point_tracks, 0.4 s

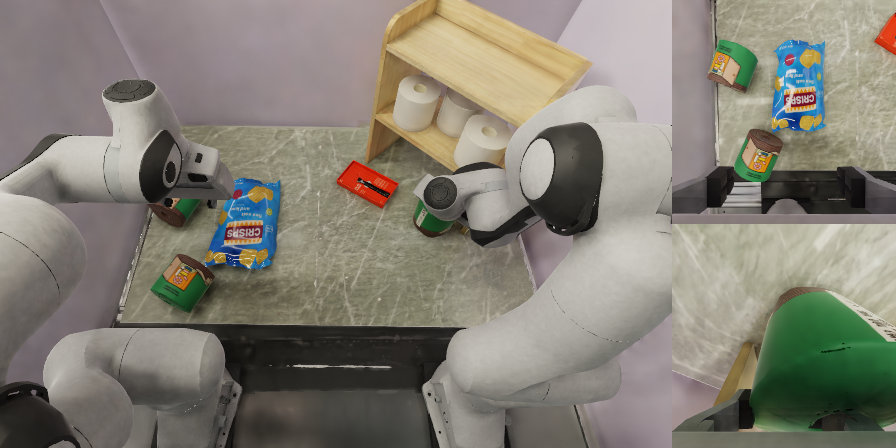R 324 -42 1018, 38 8 92, -71 -62 34, 35. L -305 -45 758, -4 52 86, 100 3 3, 78. Camera 952, 3 -51 -86
0: (447.7, 203.3, 0.907)
1: (460.0, 214.9, 1.008)
2: (443.9, 203.0, 1.027)
10: (169.5, 164.5, 0.655)
11: (213.4, 203.2, 0.759)
12: (165.7, 201.4, 0.756)

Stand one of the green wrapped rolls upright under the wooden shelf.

0: (448.1, 203.3, 0.907)
1: (463.8, 217.4, 1.004)
2: (440.8, 200.5, 1.031)
